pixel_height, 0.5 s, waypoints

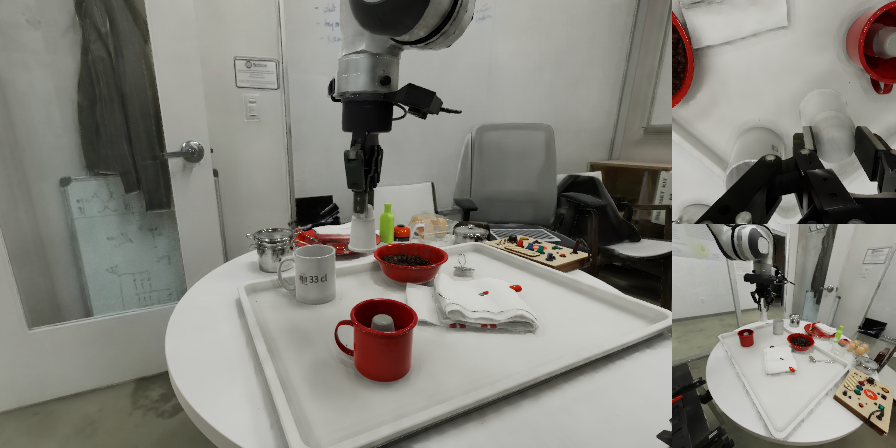R 41 114 534, -3 100 -2, -36 -3 -93, 32. Camera 327, -1 26 97, 100 2 0

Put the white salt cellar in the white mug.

R312200204501520496468
